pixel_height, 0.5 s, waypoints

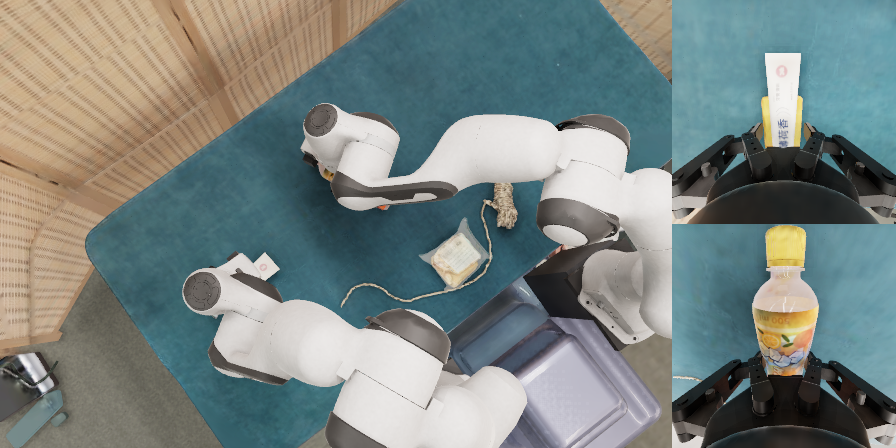R 48 1405 278, 24 96 -16, 50 2 87, 52. L -238 1392 14, 0 100 0, 67 0 -75, 65. Camera 1444, 0 99 12, 100 0 0

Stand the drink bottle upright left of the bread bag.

R360179102491477533460 L231293098500500500499
